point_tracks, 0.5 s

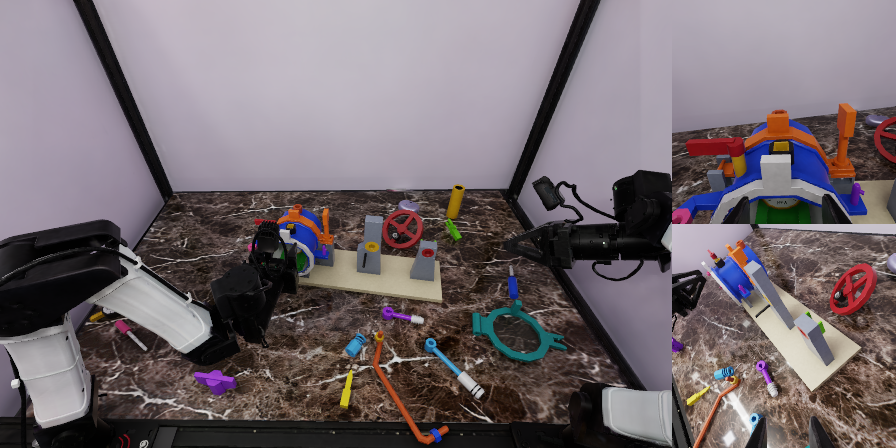R 320 36 592, -74 7 67, 66 -14 74, 24. L -108 48 680, 18 -64 75, 98 12 -13, 44. Camera 634, -2 -76 -65
0: (598.4, 241.9, 0.511)
1: (510.3, 246.3, 0.576)
2: (516.6, 241.7, 0.608)
10: (263.7, 293.6, 0.590)
11: (298.6, 249.3, 0.676)
12: (268.8, 245.3, 0.684)

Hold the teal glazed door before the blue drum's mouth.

0: (598.3, 242.1, 0.511)
1: (510.2, 246.4, 0.575)
2: (516.5, 241.8, 0.608)
10: (258.9, 298.2, 0.575)
11: (294.6, 252.0, 0.661)
12: (264.0, 248.2, 0.669)
